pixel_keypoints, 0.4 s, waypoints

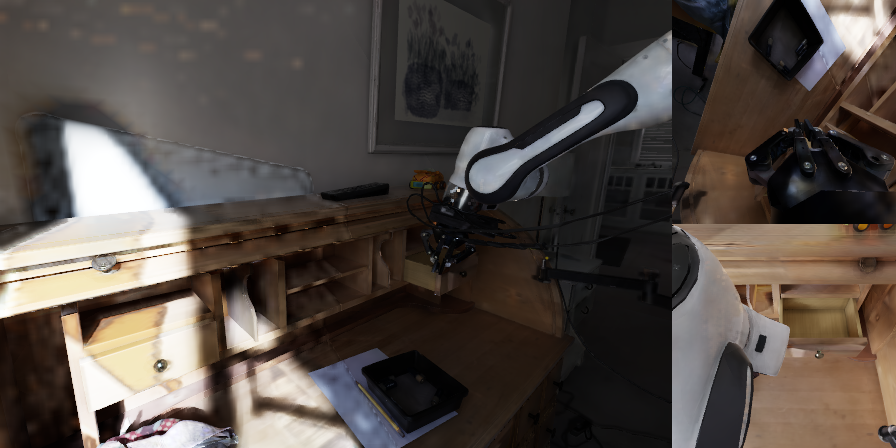R 253 109 811, -19 90 39, -92 -30 25, 10. Camera 539, 0 -98 -21

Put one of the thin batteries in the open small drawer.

R630475586613530609606529595
